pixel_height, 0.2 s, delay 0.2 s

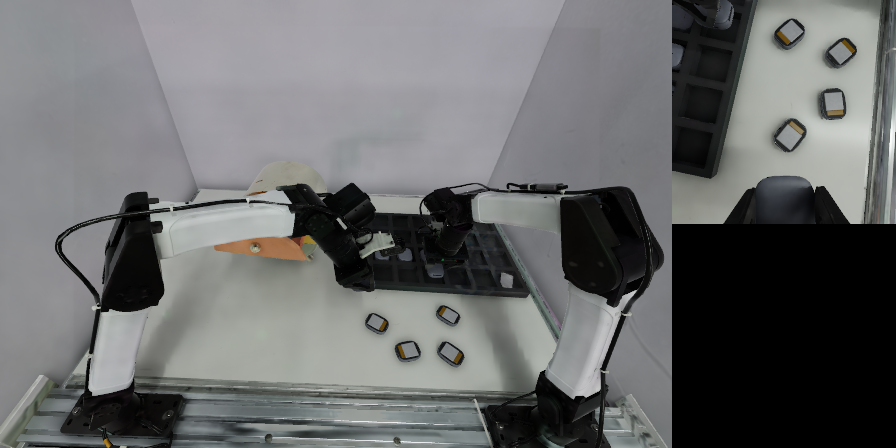R 283 604 528, 1 99 17, -100 0 4, 43. L 74 505 400, 51 86 3, 12 -3 -99, 40. Camera 672, 1 66 75, 100 -2 0

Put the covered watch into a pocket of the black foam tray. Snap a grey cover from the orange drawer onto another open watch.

R437266062500503500490 L388297137504494497496
